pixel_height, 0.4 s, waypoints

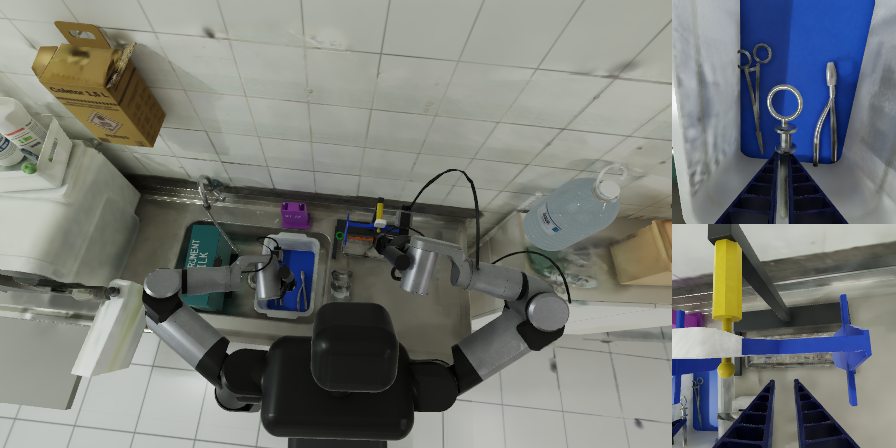R 163 963 324, -10 84 54, 97 19 -12, 19. L -186 1206 234, 0 99 14, 100 -1 1, 10. Camera 1326, 1 93 37, 100 -1 0

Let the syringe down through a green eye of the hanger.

R387241364500500500499 L283276211501501500490
